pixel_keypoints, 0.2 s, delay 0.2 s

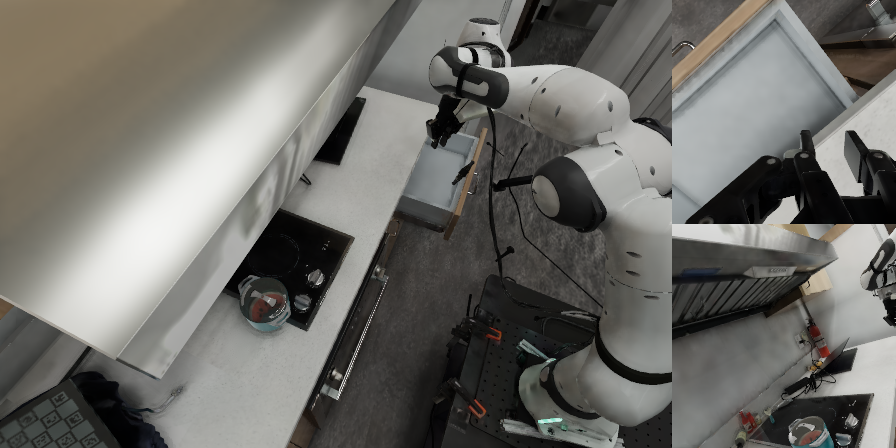R 312 -245 1075, -8 64 76, -90 29 -33, 29. Camera 1065, 0 -56 -83

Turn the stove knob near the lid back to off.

R604339467599385477586395470
